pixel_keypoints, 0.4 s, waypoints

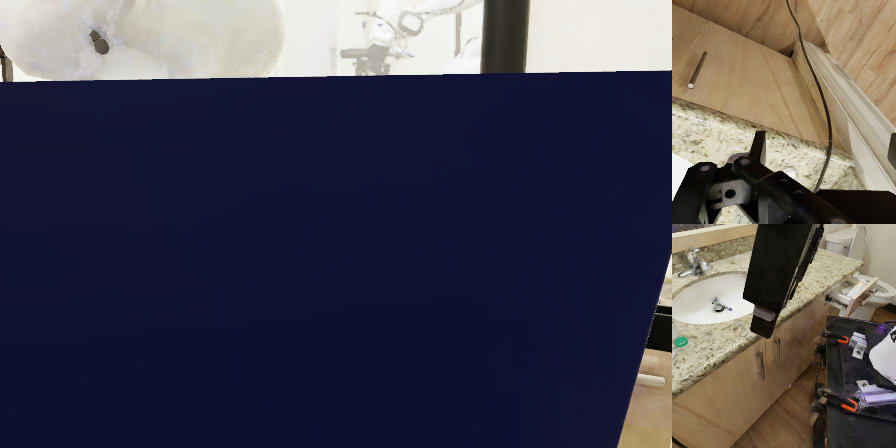R -419 -193 835, -17 89 42, -98 -12 -13, 88. Camera 232, 0 -97 -23

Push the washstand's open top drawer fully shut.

R352219639364347590328315671
